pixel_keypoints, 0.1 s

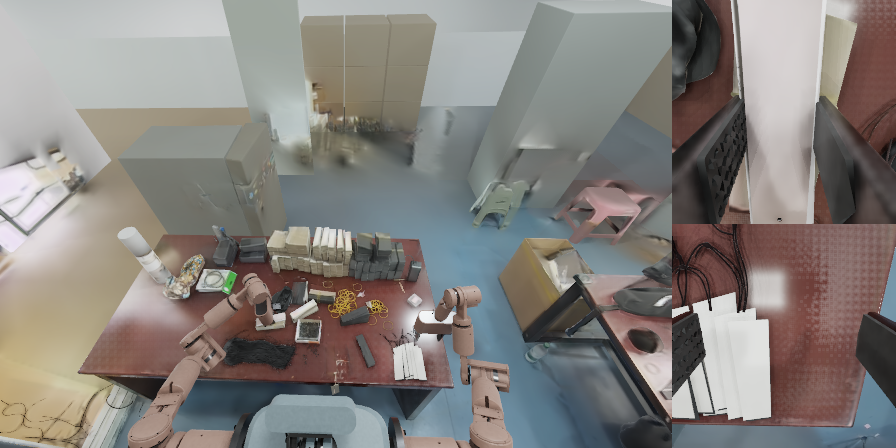R 384 473 1155, 0 70 71, 100 2 -2, 82. L -295 433 1267, 8 69 72, 22 69 -69, 32. Camera 1249, -2 -70 -71

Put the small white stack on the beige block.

R598650500 L429622501437643510436638492
